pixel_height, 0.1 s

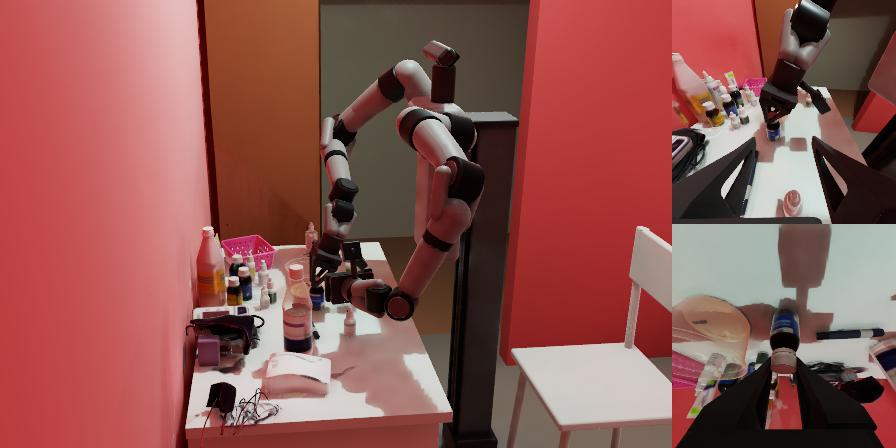R -55 777 1704, -39 92 -6, 17 0 -99, 27. L 14 720 1587, -27 16 95, 96 0 28, 68. Camera 857, 0 34 94, 100 0 0

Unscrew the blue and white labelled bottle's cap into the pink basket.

R316281079499499500489 L342279137500500500499
